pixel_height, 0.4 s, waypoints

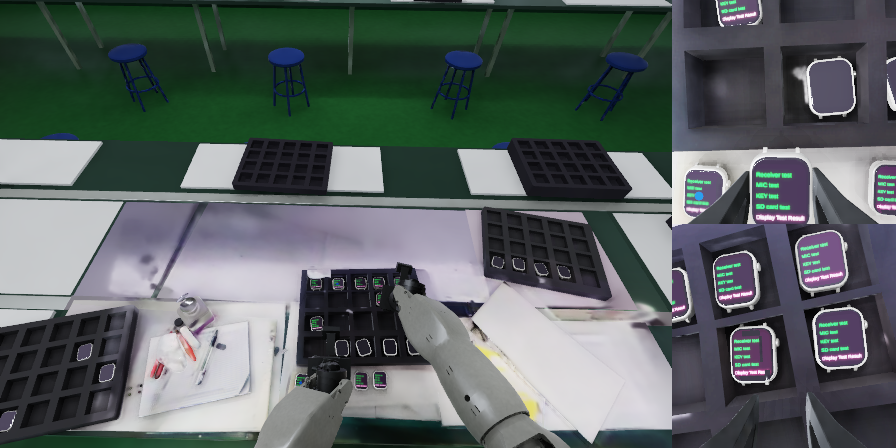R 175 922 435, -4 93 36, 98 11 -18, 29. L -15 911 249, -4 91 41, 100 5 -2, 37. Base. Camera 976, 0 78 62, 100 -1 0

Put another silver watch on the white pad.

R388294055501501504502 L327377050498500500489
